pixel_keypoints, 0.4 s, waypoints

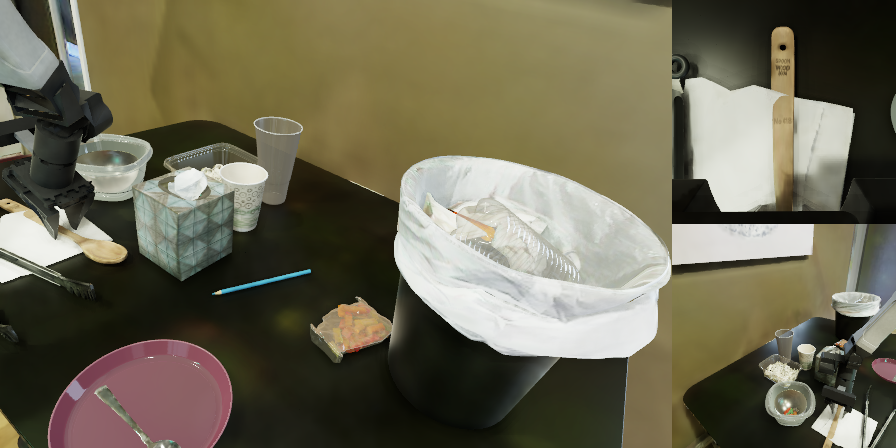R -465 8 713, -52 61 60, 43 -42 80, 34. Camera 474, 15 -83 -53

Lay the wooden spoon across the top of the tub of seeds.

R241427495224502514236494478
